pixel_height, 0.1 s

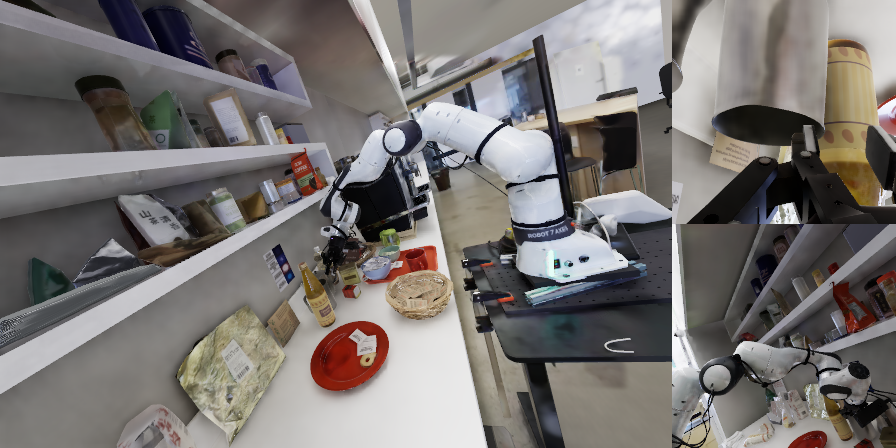R -184 393 949, -51 67 -55, 76 4 -65, 36. Camera 547, -8 20 98, 93 36 0

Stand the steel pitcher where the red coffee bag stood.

R328274150496494498501
